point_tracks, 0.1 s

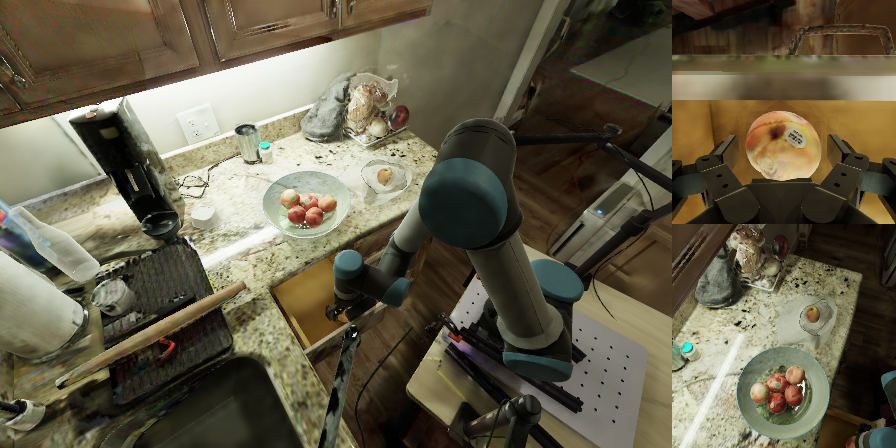R 33 282 1006, 1 64 77, -83 43 -35, 78. Camera 832, 0 -64 -77
0: (347.0, 294.1, 0.914)
1: (358.5, 303.4, 1.023)
2: (333.6, 319.5, 0.989)

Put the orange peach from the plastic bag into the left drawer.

0: (347.6, 286.0, 0.875)
1: (359.3, 296.4, 0.985)
2: (333.5, 313.0, 0.950)
